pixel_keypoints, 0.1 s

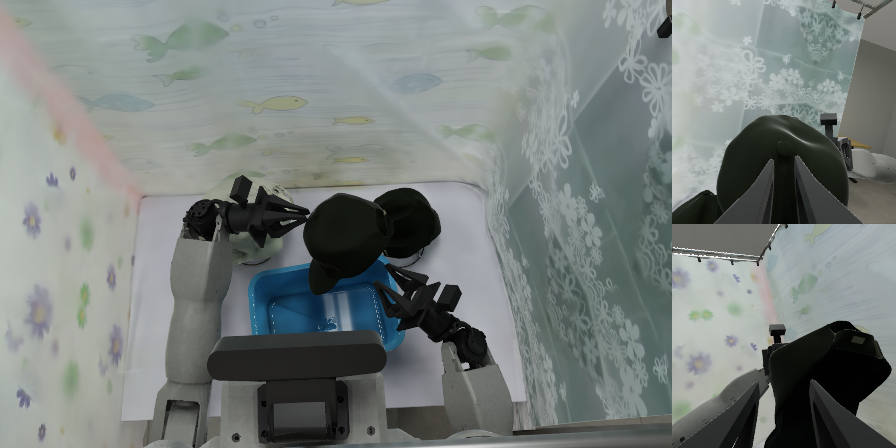R 91 97 1016, -73 -65 -19, 48 -70 53, 40. L -63 -17 1043, 94 -3 -35, -17 83 -53, 16. Camera 1408, 0 -36 -93

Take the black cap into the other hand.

R589635502536596501551557504 L408480498462482498464469490
